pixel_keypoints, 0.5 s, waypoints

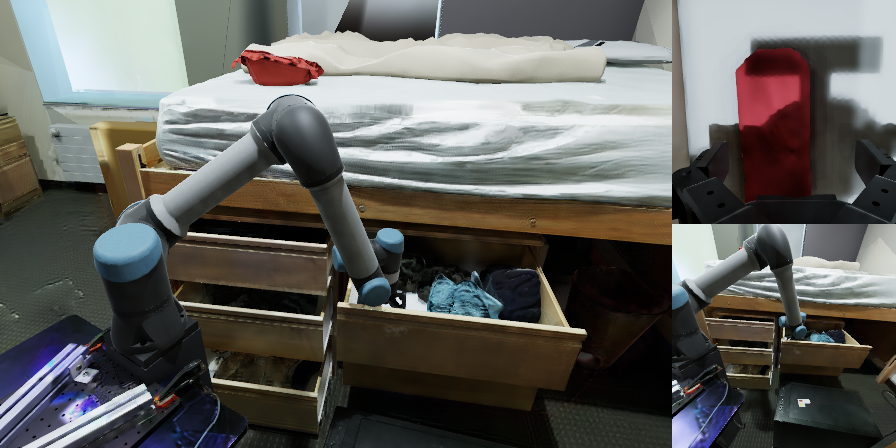R 136 279 1250, -4 83 55, 99 12 -11, 85. Camera 1432, 0 -88 -48

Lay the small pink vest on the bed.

R544587500524627500554634501
